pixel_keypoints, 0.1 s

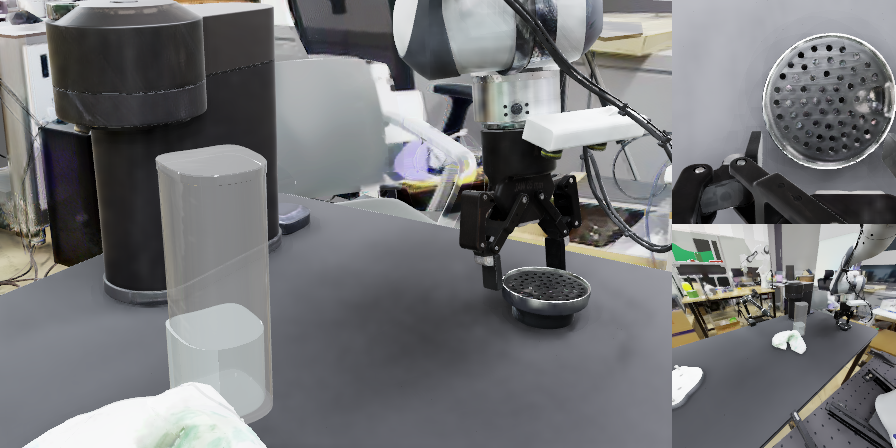R 200 60 881, 9 98 17, -83 17 -52, 83. Camera 381, 0 -94 -34

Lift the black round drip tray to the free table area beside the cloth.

R685429492728581496654615495
